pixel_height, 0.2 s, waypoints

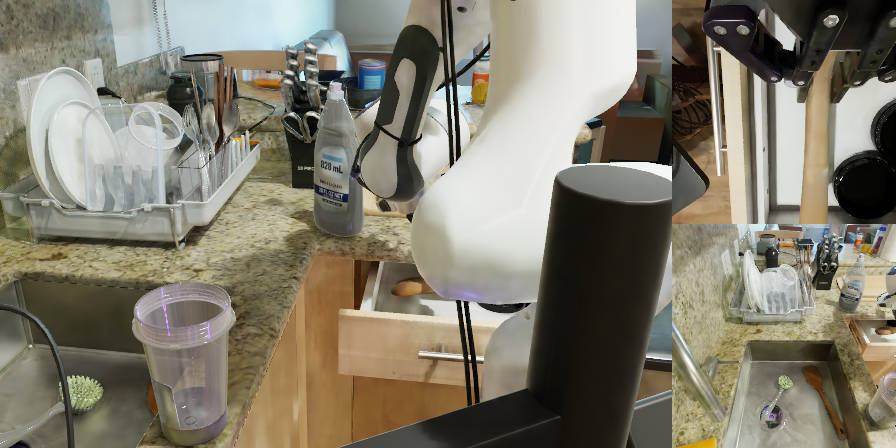R 227 510 952, 50 86 -10, 16 2 99, 27. Camera 644, 0 39 92, 100 0 0

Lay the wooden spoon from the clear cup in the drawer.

R468304093502501501473
